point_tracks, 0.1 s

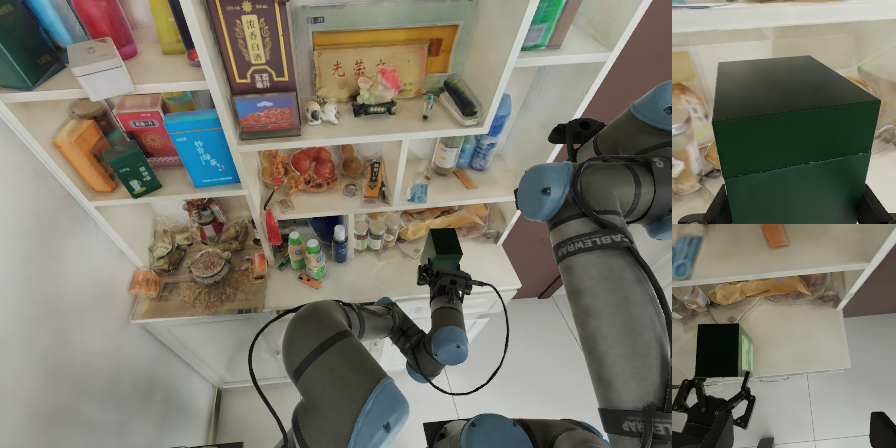R 434 -39 701, 2 34 94, 100 -1 -2, 88. L 314 117 965, 23 -51 83, 97 17 -17, 79. Camera 972, -2 -64 -77
0: (576.5, 179.6, 0.588)
1: (513.6, 206.1, 0.702)
2: (564.4, 205.4, 0.700)
10: (444.5, 291.6, 0.866)
11: (460.2, 266.9, 0.957)
12: (425.6, 260.5, 0.973)

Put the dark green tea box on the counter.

0: (576.5, 179.6, 0.588)
1: (513.5, 206.1, 0.702)
2: (564.3, 205.4, 0.700)
10: (444.9, 296.4, 0.876)
11: (456.0, 270.8, 0.968)
12: (430.6, 266.0, 0.981)
